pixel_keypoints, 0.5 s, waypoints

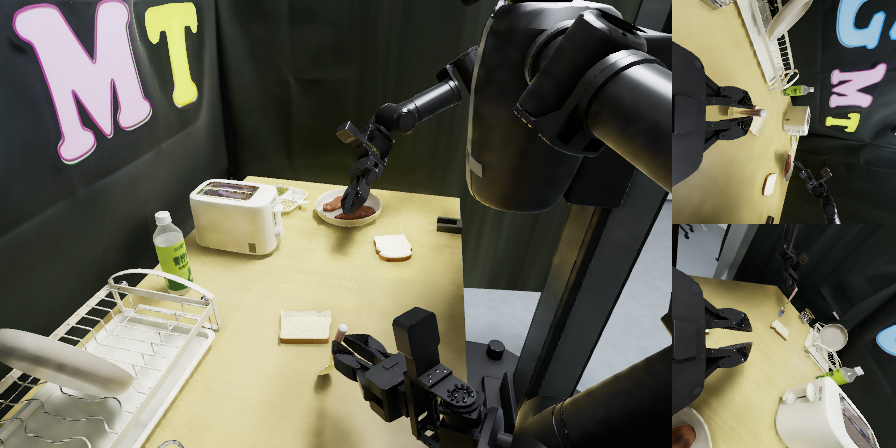R 36 -36 1078, -34 82 -46, -65 15 74, 20. L 9 197 670, -54 -17 82, 82 -29 49, 13. Camera 662, 0 -85 -52

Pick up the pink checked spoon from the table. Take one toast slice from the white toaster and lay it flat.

R529420522525470523512474524 L564759490520700488509709498
